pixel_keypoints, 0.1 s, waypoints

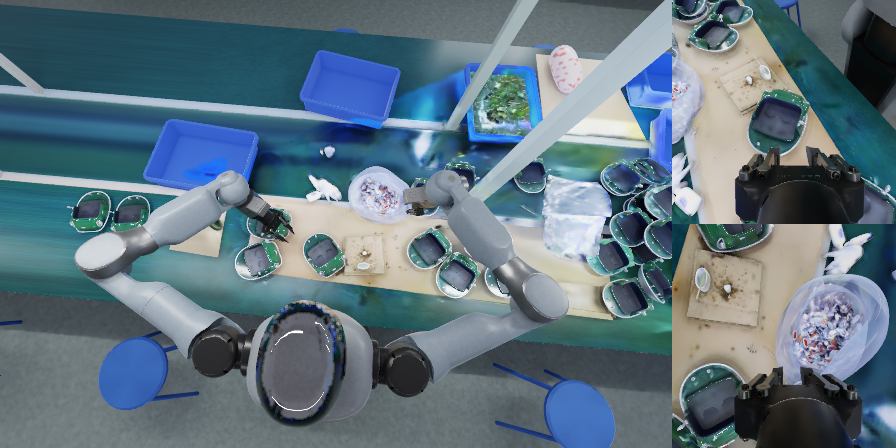R 261 -58 1153, -13 14 98, -13 -98 13, 24. L -168 47 1132, 47 51 72, -53 81 -23, 36. Camera 1262, 1 -31 -95

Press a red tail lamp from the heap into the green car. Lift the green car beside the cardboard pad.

R566455579560473571557462571 L459511511464541522473530518
